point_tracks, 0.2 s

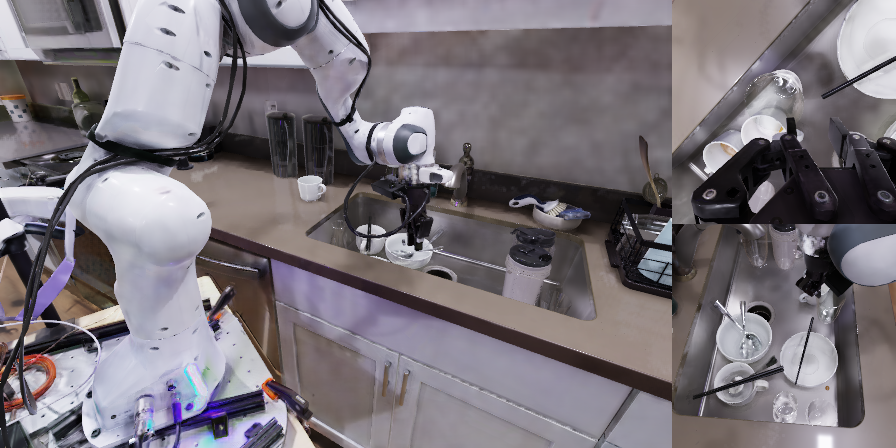R 214 54 875, 5 96 27, -26 -25 93, 36. Camera 486, -1 -88 -47
0: (415.9, 200.4, 0.842)
1: (420.3, 247.3, 0.849)
2: (410.2, 240.9, 0.901)

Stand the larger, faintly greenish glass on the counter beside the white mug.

0: (418.7, 201.4, 0.848)
1: (423.6, 247.9, 0.855)
2: (413.4, 241.5, 0.907)
